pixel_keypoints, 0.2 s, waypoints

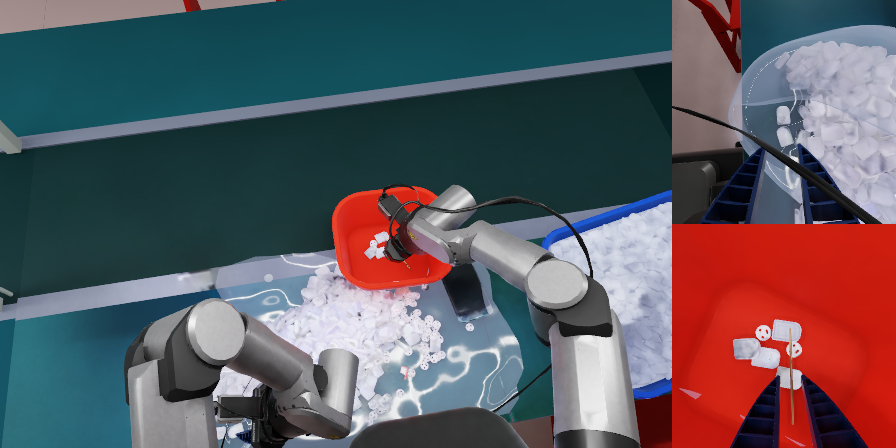R 146 59 1163, -16 21 96, 82 -52 25, 21. L -175 377 936, -63 42 65, -8 -87 48, 30. Camera 1102, 0 -42 -91

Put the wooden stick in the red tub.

R578523498554544498570529499 L443781500408778499408816502
